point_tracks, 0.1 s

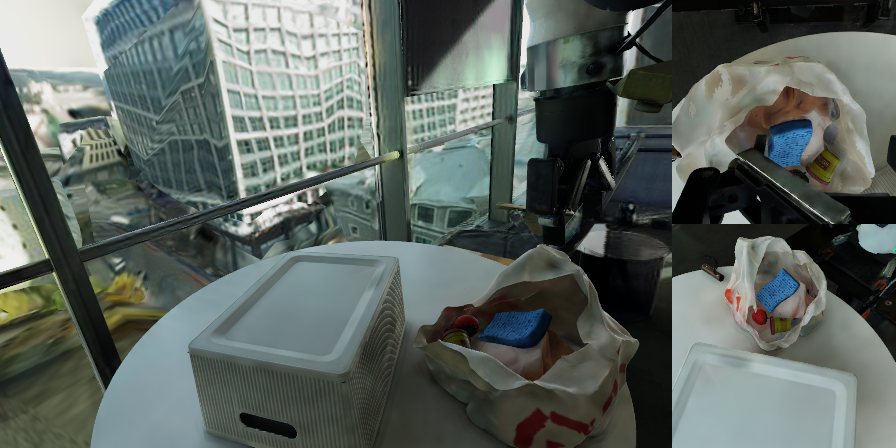R 287 11 434, 19 94 29, -82 32 -47, 85. Camera 498, -11 -93 -34
0: (573.2, 132.6, 0.399)
1: (593.6, 219.3, 0.459)
2: (549.7, 247.7, 0.409)

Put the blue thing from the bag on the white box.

0: (535.7, 168.7, 0.429)
1: (564.4, 237.5, 0.494)
2: (524.1, 275.0, 0.445)
